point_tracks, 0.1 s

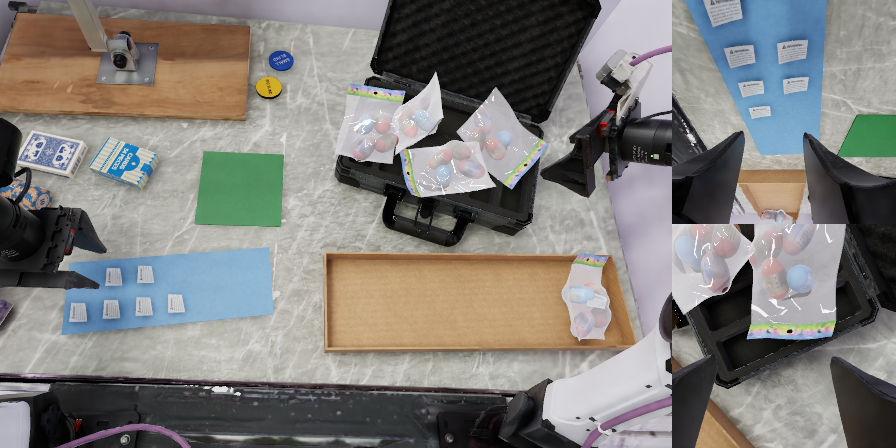R 341 -106 689, -65 -24 72, 66 -65 38, 86. L -326 55 606, -2 41 91, 2 -91 41, 46. Camera 707, 9 -40 -91
0: (656.6, 164.4, 0.602)
1: (546.8, 174.5, 0.669)
2: (580.4, 132.4, 0.709)
10: (34.9, 229.3, 0.496)
11: (93.5, 242.6, 0.619)
12: (81.6, 290.4, 0.592)

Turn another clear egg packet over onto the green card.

0: (648.2, 141.2, 0.608)
1: (540.5, 161.8, 0.665)
2: (565.1, 115.2, 0.710)
10: (35.0, 229.4, 0.496)
11: (93.7, 242.4, 0.619)
12: (81.8, 290.4, 0.592)
